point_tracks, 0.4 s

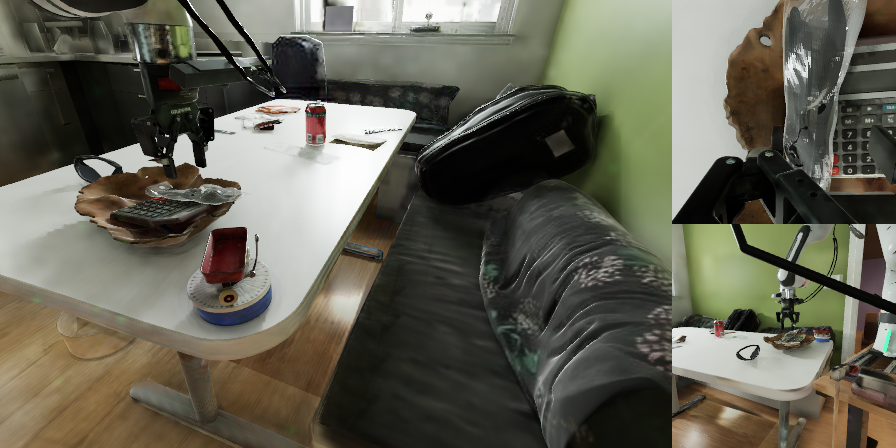R -264 -97 575, -4 87 49, -43 43 -80, 64. Camera 307, 3 -87 -50
0: (172.8, 96.6, 0.517)
1: (204.5, 162.2, 0.609)
2: (166.6, 176.2, 0.542)

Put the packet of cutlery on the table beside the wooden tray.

0: (180.5, 127.6, 0.543)
1: (210.8, 185.4, 0.636)
2: (175.6, 202.1, 0.570)
